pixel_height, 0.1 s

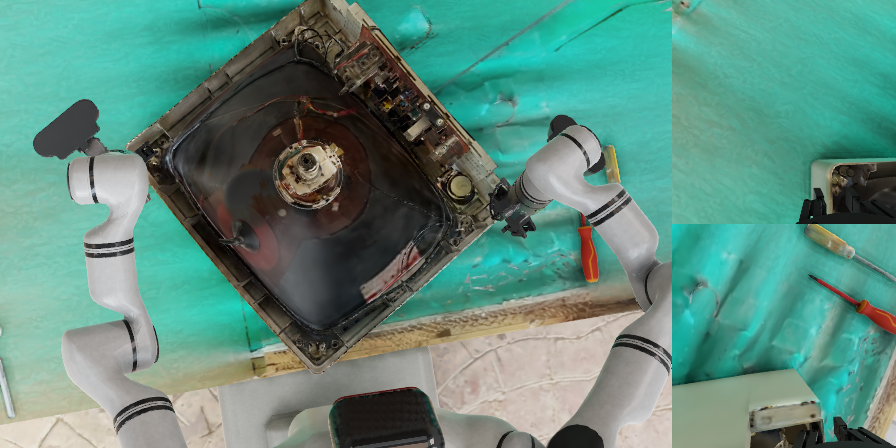R 378 1330 114, 2 99 -16, 60 -15 -79, 19. L -215 1323 201, -4 98 22, 76 -11 64, 28. Camera 1449, 8 99 8, 100 -8 0

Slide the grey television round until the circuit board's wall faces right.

R504222119500500500498 L138165113499500500501
